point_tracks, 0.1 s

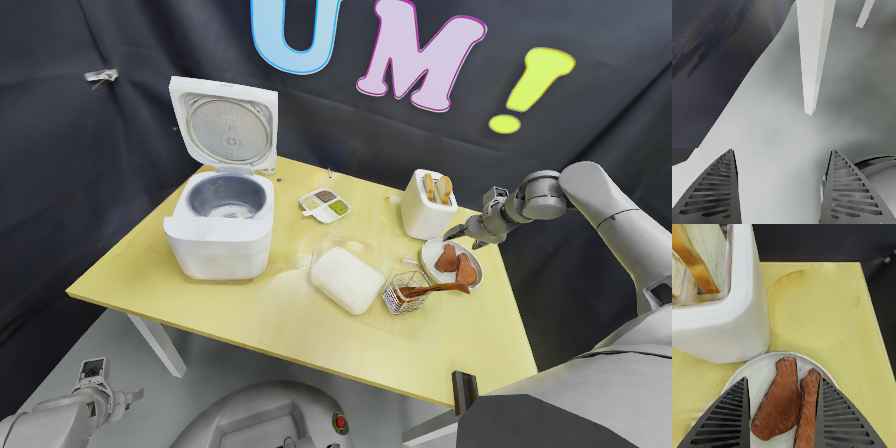R 396 57 866, -8 35 93, 96 27 -2, 87. L -566 442 679, -44 41 80, 88 1 48, 119. Base. Head -21 46. Camera 656, 18 -70 -69
0: (481.9, 229.4, 0.755)
1: (443.7, 237.5, 0.867)
2: (476.3, 246.5, 0.866)
10: (97.7, 406.9, 0.583)
11: (143.9, 392.6, 0.712)
12: (72.8, 409.5, 0.646)
base: (0.000, 0.000, 0.000)
head: (-0.360, 0.808)

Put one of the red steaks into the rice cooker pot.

0: (480.6, 230.4, 0.758)
1: (448.0, 239.9, 0.870)
2: (469.8, 246.0, 0.869)
10: (97.7, 407.0, 0.583)
11: (144.0, 392.6, 0.713)
12: (72.9, 409.5, 0.646)
